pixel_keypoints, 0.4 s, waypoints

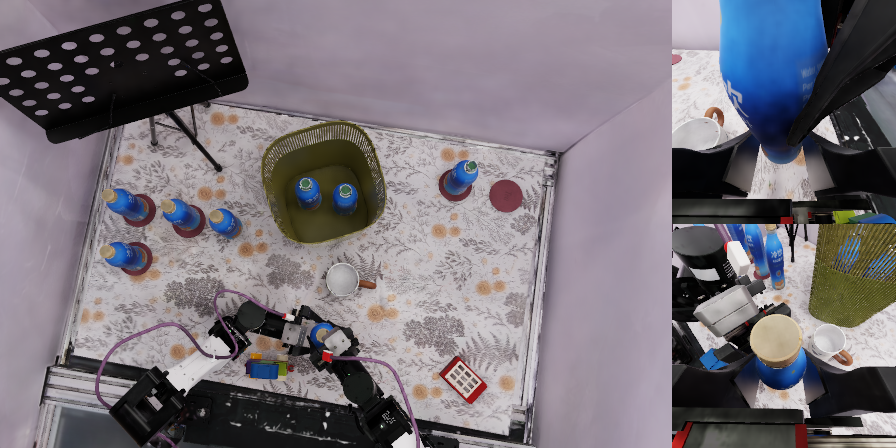R -35 232 1311, -58 -70 42, 80 -59 14, 52. L -25 259 1381, 96 26 7, -24 95 -20, 52. Camera 1547, 0 -14 -99

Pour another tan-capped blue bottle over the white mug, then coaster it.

R517726483479660475491647469 L437649500486675502490655496
